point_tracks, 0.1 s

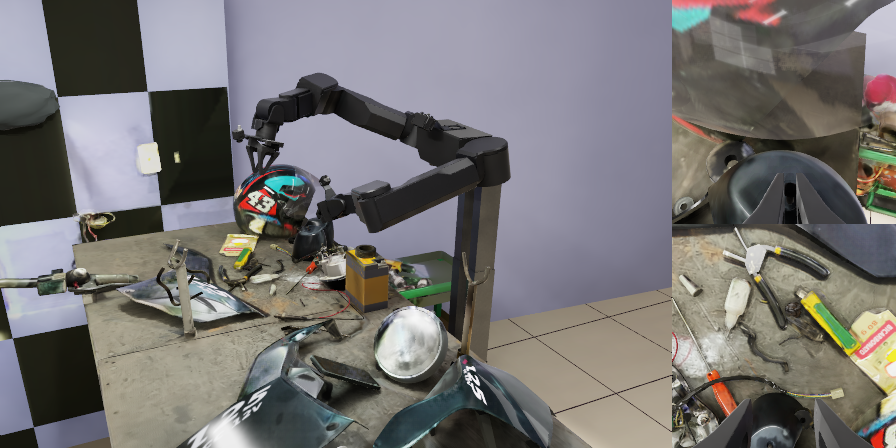R -219 -153 1823, -21 97 16, -66 -26 70, 30. L -53 -32 2074, -55 20 81, 77 -27 58, 5. Camera 784, 0 -94 -34
0: (267.0, 128.1, 1.803)
1: (264.2, 171.7, 1.805)
2: (253.9, 168.2, 1.840)
10: (340.2, 206.0, 1.976)
11: (322.7, 213.1, 2.081)
12: (316.5, 215.2, 2.066)

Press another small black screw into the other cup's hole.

0: (266.9, 128.1, 1.803)
1: (264.2, 171.7, 1.805)
2: (253.9, 168.2, 1.840)
10: (340.2, 206.0, 1.976)
11: (324.5, 212.5, 2.086)
12: (314.7, 215.8, 2.062)
